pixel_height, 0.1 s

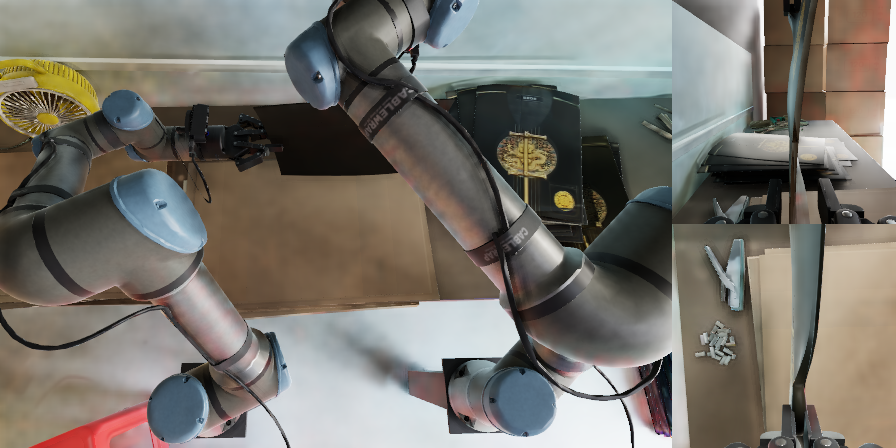R 27 599 474, 0 100 0, 2 0 -100, 9. L -136 768 471, 100 0 2, 2 0 -100, 27. Camera 1002, -1 94 34, 100 1 0

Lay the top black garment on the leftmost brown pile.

R353090403500500500491 L277141234500500500473
